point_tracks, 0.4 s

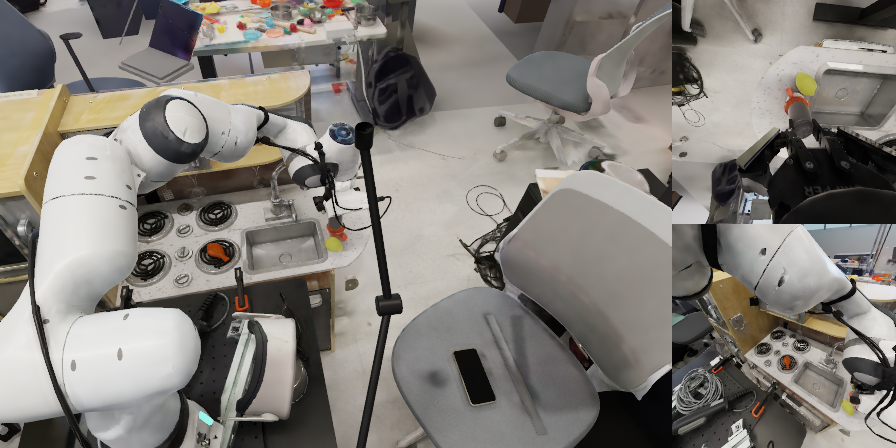R 0 -35 1236, -5 50 86, -96 22 -19, 35. Camera 1013, 0 -66 -75
0: (338.2, 188.8, 1.132)
1: (344.8, 210.2, 1.241)
2: (327.0, 214.2, 1.231)

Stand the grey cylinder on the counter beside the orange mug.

0: (337.6, 187.8, 1.126)
1: (338.6, 211.1, 1.231)
2: (332.0, 212.6, 1.227)
